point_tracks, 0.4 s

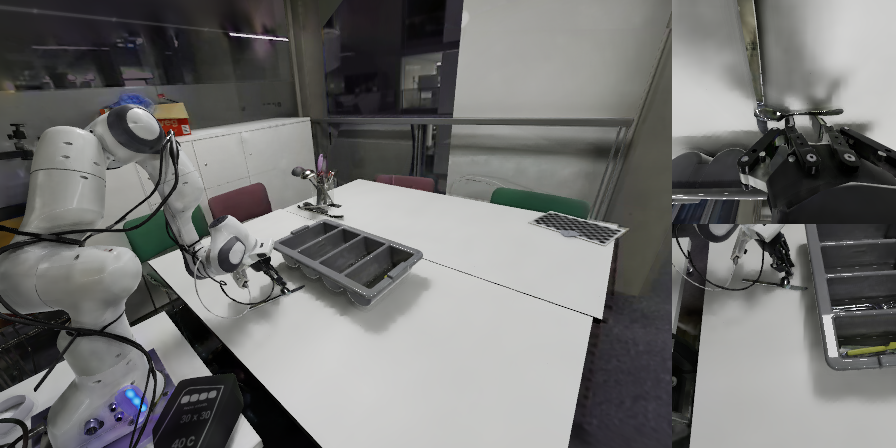R -206 215 1079, 45 66 61, -58 -30 76, 35. Camera 650, -7 -90 -42
0: (261.9, 262.9, 1.007)
1: (284.5, 284.5, 1.059)
2: (278.1, 278.0, 1.100)

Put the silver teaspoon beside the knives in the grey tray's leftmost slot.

0: (257.0, 265.3, 0.999)
1: (279.8, 287.5, 1.049)
2: (273.7, 280.8, 1.091)
